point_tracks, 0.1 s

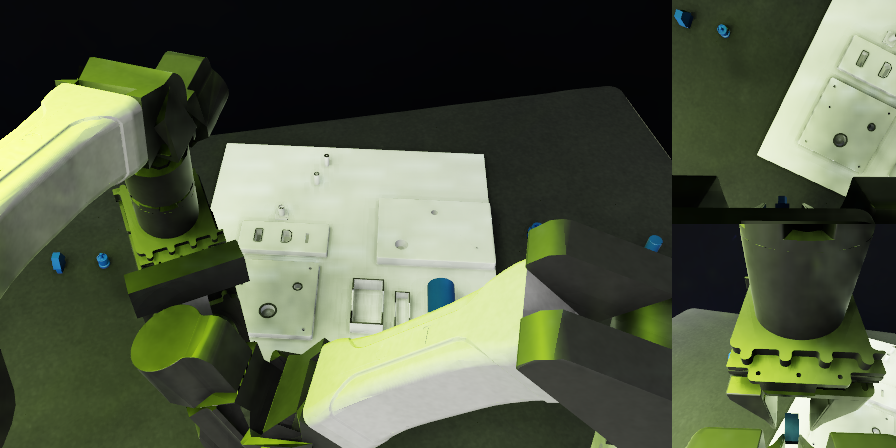R -142 91 709, -37 -51 78, 92 -30 24, 9. L -149 68 715, -8 49 87, 93 -28 24, 31. Camera 717, 0 -66 -75
0: (224.4, 398.3, 0.616)
1: (180.8, 319.6, 0.705)
2: (209.2, 310.0, 0.713)
10: (176.0, 235.3, 0.611)
11: (213.9, 283.8, 0.722)
12: (165.1, 298.8, 0.709)

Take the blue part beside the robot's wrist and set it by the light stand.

0: (224.1, 398.0, 0.615)
1: (185.1, 317.8, 0.706)
2: (204.4, 311.3, 0.711)
10: (175.9, 235.2, 0.611)
11: (213.3, 284.0, 0.721)
12: (165.9, 298.6, 0.709)
